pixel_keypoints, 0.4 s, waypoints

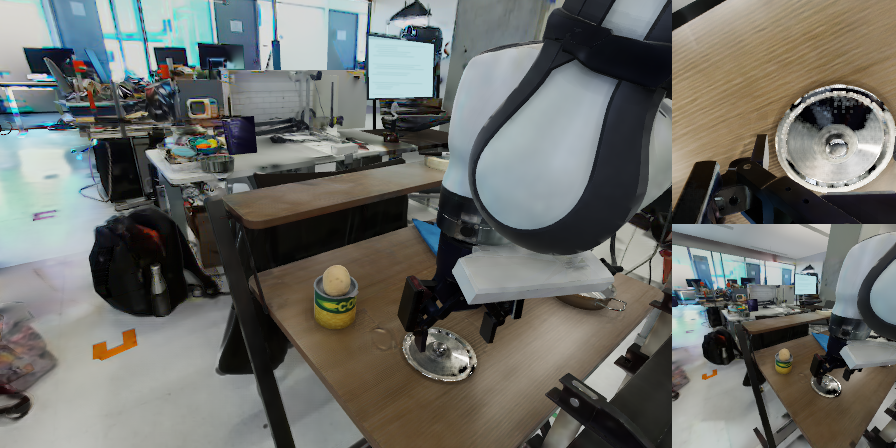R 152 157 449, -2 91 42, -98 6 -17, 85. Camera 355, 3 -91 -42

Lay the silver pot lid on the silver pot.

R624564530644672529569685526
